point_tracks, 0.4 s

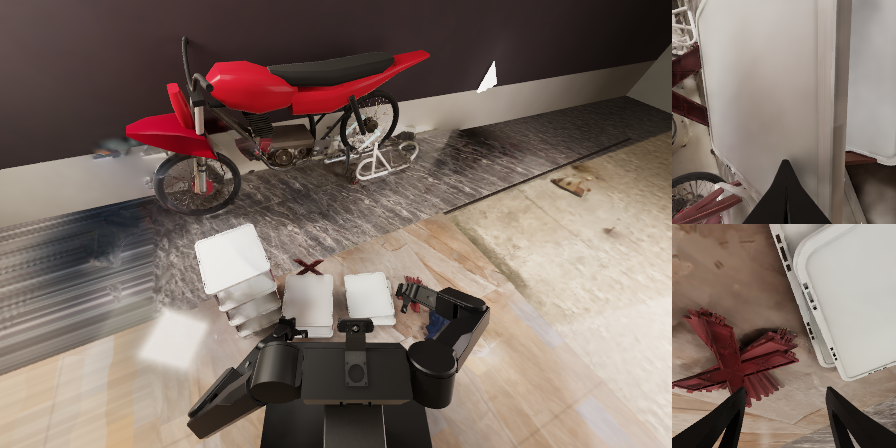R 364 381 1354, -1 41 91, -93 -35 14, 61. L -203 456 1212, 23 -17 96, -6 98 19, 0. Camera 1420, 2 -64 -77
0: (410.4, 291.6, 1.244)
1: (411.4, 298.2, 1.348)
2: (396.8, 292.3, 1.359)
10: (282.7, 334.0, 1.097)
11: (293.5, 321.1, 1.214)
12: (293.6, 317.3, 1.210)

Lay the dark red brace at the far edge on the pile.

0: (393.4, 285.7, 1.185)
1: (392.6, 289.7, 1.302)
2: (376.8, 282.6, 1.298)
10: (282.7, 334.5, 1.097)
11: (293.4, 321.9, 1.214)
12: (293.6, 318.1, 1.211)
